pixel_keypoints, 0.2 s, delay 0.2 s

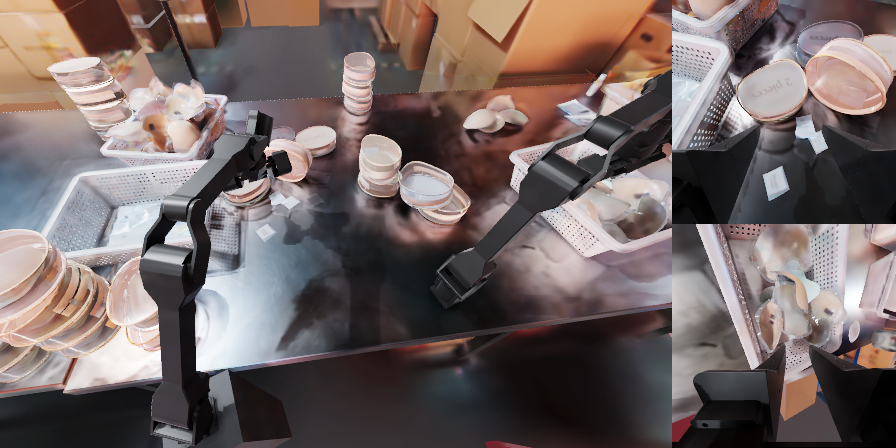R 683 -124 645, 47 42 78, 87 -39 -31, 27. L -229 -136 766, -26 3 97, 91 -33 25, 71. Camera 667, 0 -61 -79

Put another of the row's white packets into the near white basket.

R803374500773429498792418502 L441438628452444607427456612
